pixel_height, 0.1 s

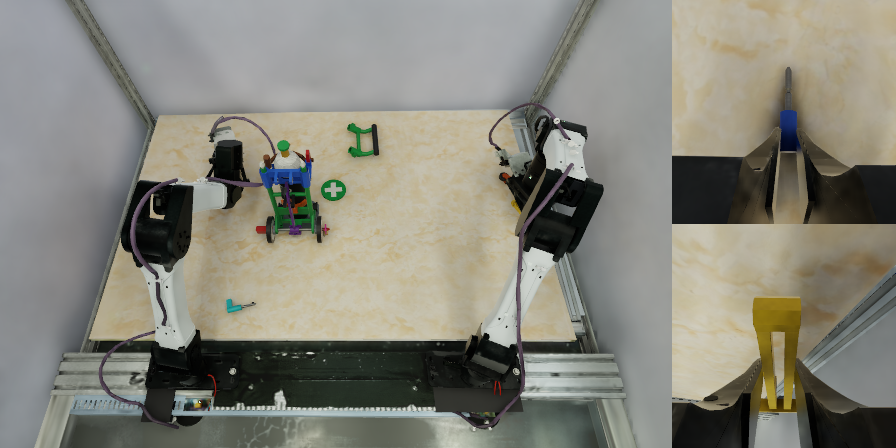R 453 903 520, 0 100 -8, 93 3 36, 24. L -329 923 693, -29 52 81, 95 5 31, 13. Camera 946, -3 87 49, 100 4 0

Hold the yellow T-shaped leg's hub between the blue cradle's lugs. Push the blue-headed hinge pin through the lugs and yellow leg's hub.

R532214057502500500487 L230163054509499499487
